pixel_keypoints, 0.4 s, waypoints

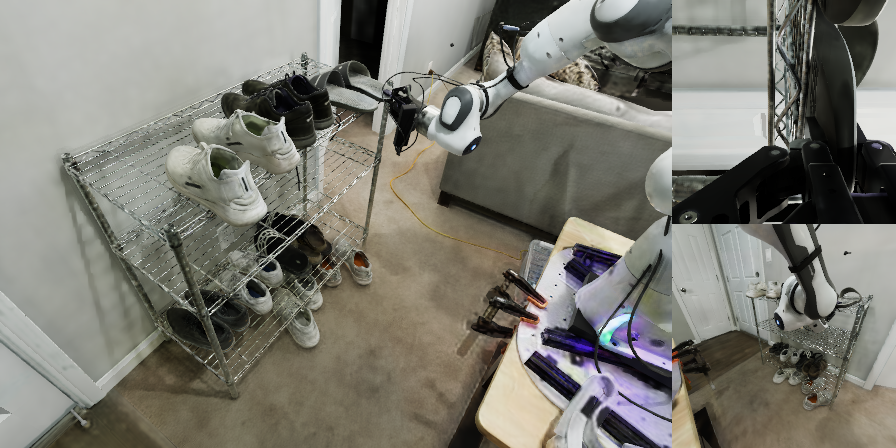R 162 -415 1169, -62 -59 51, 6 -69 -72, 15. Camera 661, 4 -71 -70

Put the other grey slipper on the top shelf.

R576333502548313497550304506
